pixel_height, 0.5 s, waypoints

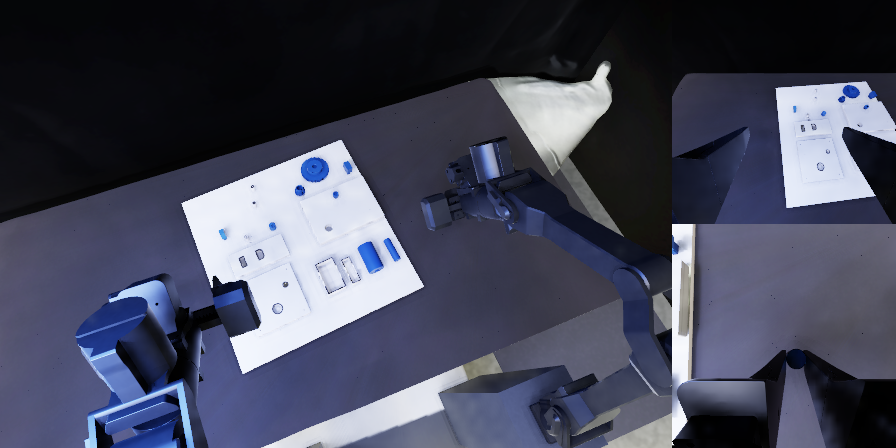R 241 742 364, -17 87 47, 94 0 33, 13. L -201 523 118, -24 65 72, 95 -1 33, 86. Camera 799, 0 92 39, 100 0 0

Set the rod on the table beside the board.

R462201056500503500494 L182295276500500500501
